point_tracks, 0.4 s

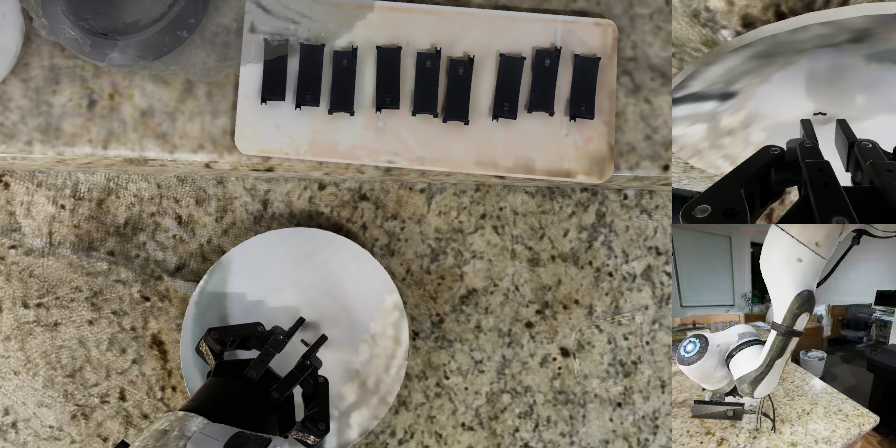R -29 106 770, 43 -40 81, -76 -64 8, 21. Camera 803, -1 -12 -99
0: (234.9, 417.6, 0.673)
1: (321.1, 355.0, 0.769)
2: (286.7, 325.6, 0.772)

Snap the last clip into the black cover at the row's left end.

0: (236.3, 419.6, 0.672)
1: (322.1, 357.1, 0.768)
2: (288.1, 327.8, 0.771)
